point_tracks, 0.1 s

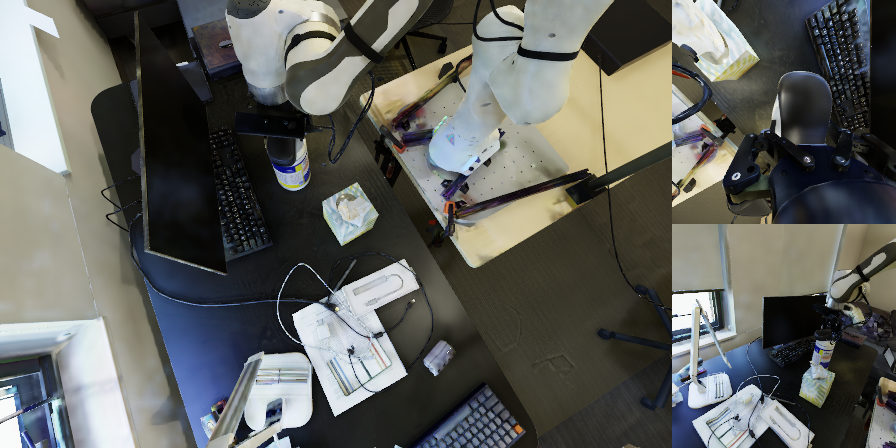R -131 -222 744, -2 29 96, -100 -9 0, 85. Camera 873, 2 -29 -96
0: (276.3, 104.7, 0.629)
1: (305.0, 138.6, 0.743)
2: (263.9, 135.0, 0.744)

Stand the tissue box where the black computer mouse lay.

0: (276.3, 104.8, 0.629)
1: (305.6, 138.7, 0.743)
2: (263.4, 135.0, 0.744)
